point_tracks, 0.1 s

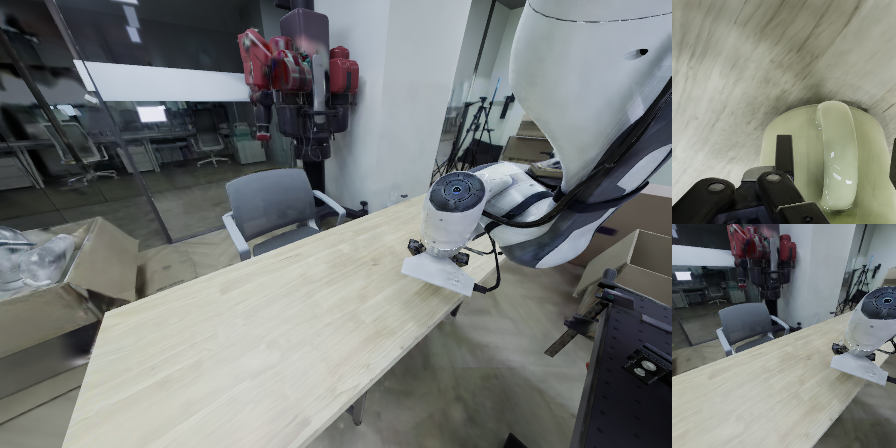R 279 109 588, 30 46 83, -87 -24 44, 50. Camera 459, -1 -87 -50
0: (438.5, 246.4, 0.488)
1: (446.9, 266.0, 0.573)
2: (420.8, 258.3, 0.604)

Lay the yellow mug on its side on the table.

0: (437.9, 247.6, 0.496)
1: (446.2, 266.8, 0.581)
2: (420.5, 259.0, 0.611)
